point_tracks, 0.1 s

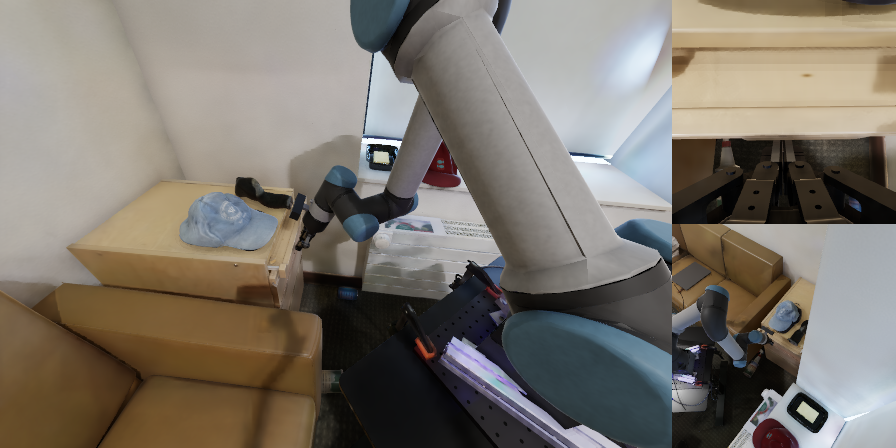R -118 70 757, -47 66 59, 7 -64 77, 1. Camera 500, 5 -77 -64
0: (315.2, 221.0, 0.686)
1: (299.3, 247.8, 0.749)
2: (300.5, 243.2, 0.765)

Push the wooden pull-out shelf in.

0: (307.1, 220.4, 0.686)
1: (291.9, 247.2, 0.749)
2: (293.2, 242.9, 0.764)
